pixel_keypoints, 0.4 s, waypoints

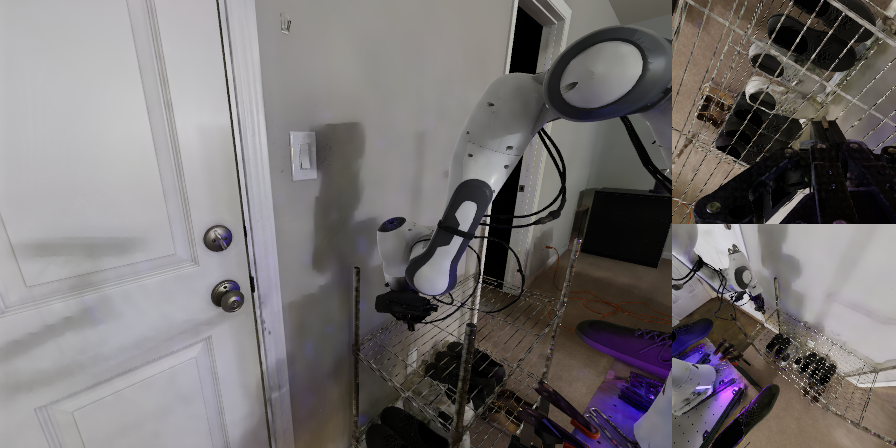R 222 297 786, 26 87 43, -91 8 41, 5. Camera 533, -3 -96 -27

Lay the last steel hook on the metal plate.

R622571499626632461621633448
